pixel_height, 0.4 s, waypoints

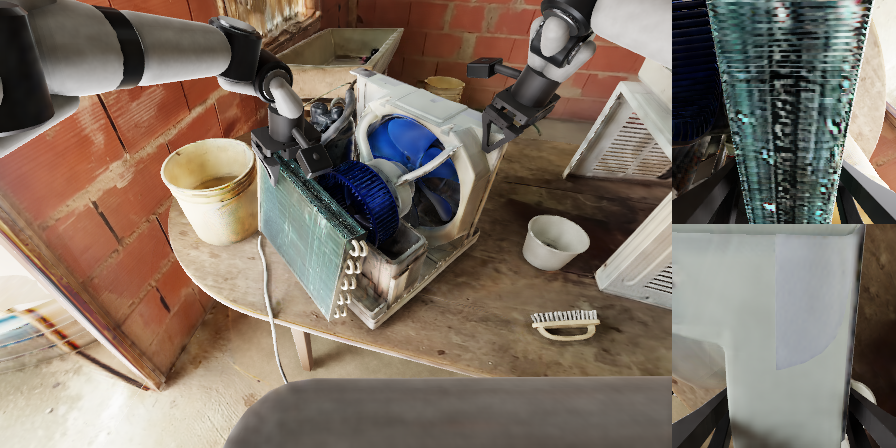R 286 323 529, -14 97 20, 76 -2 65, 65. L -98 371 498, -12 99 3, -82 -8 -57, 56. Base. Camera 612, -2 71 70, 100 2 0

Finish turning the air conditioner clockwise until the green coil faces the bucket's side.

R498139290500499499493 L288176240500500500493 B500500500
